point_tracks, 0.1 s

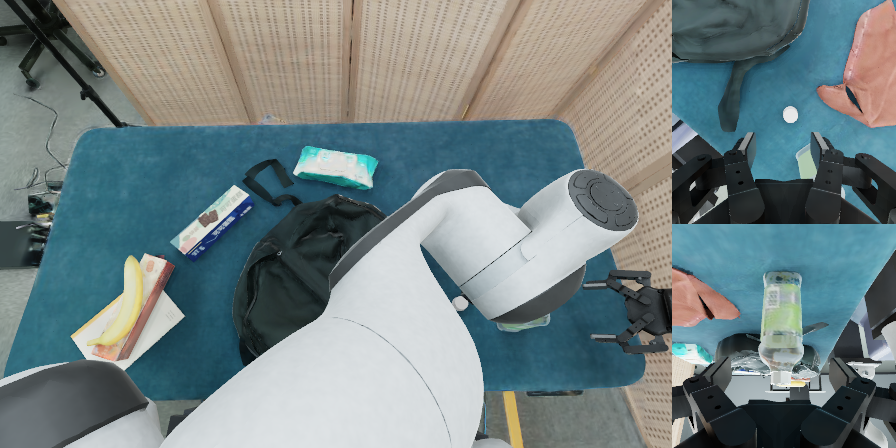R 480 164 680, -81 14 57, -10 92 -37, 85. L 255 99 644, 1 38 93, 68 -69 27, 50. Camera 856, -1 -38 -93
0: (676.3, 310.7, 0.612)
1: (586.2, 283.8, 0.700)
2: (595.3, 339.9, 0.661)
10: (508.1, 260.3, 0.533)
11: (489.8, 265.2, 0.654)
12: (467.7, 293.7, 0.635)

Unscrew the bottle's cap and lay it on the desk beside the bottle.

0: (675.8, 310.7, 0.613)
1: (585.9, 283.8, 0.700)
2: (595.0, 340.0, 0.661)
10: (509.6, 259.5, 0.534)
11: (491.0, 264.5, 0.655)
12: (468.9, 292.8, 0.636)
